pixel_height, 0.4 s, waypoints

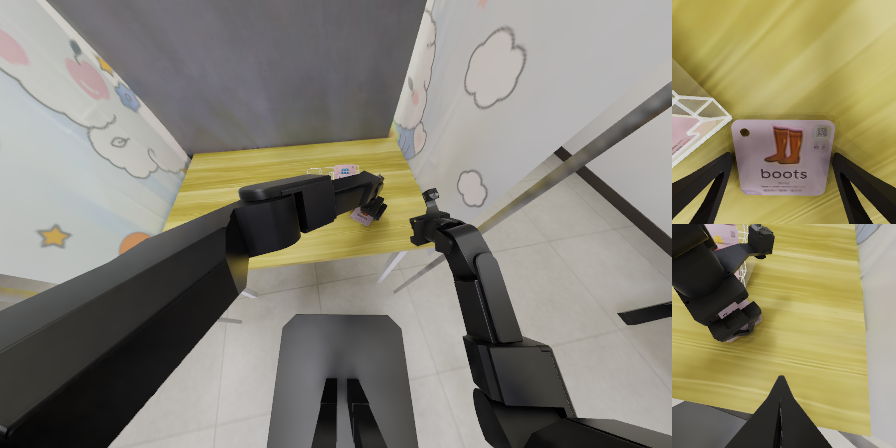R 226 485 290, -21 69 69, 96 -1 29, 0. L 102 583 389, 5 100 7, 84 0 -55, 87. Base. Camera 596, 0 86 50, 100 1 0

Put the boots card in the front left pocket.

R412221111499500500500 L364212013501500500492 B500500500
